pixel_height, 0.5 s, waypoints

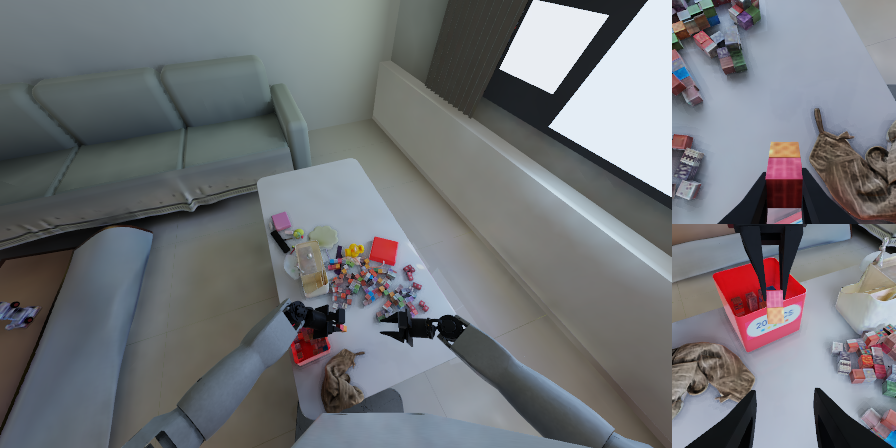R 159 833 186, -88 46 13, 14 -1 99, 35. L 2 876 196, 67 74 -3, -1 -3 -100, 19. Base. Camera 1059, 0 80 61, 100 1 0

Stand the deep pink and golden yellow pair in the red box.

R384327226500500500501 L320334185495482522488 B500500500
